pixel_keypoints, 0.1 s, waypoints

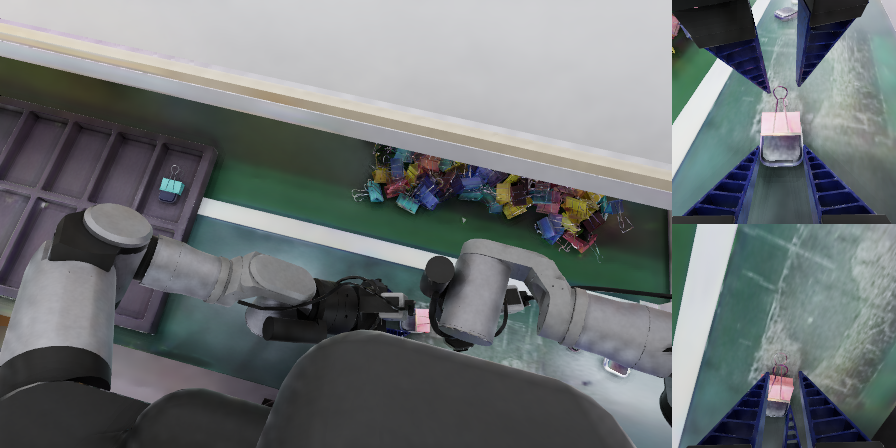R 203 181 810, 16 33 93, 16 92 -35, 33. L 135 184 842, 82 23 53, -6 95 -31, 45. Camera 876, 0 -32 -95

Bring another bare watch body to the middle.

R630630472616608484628680469 L515629481565650491566633475
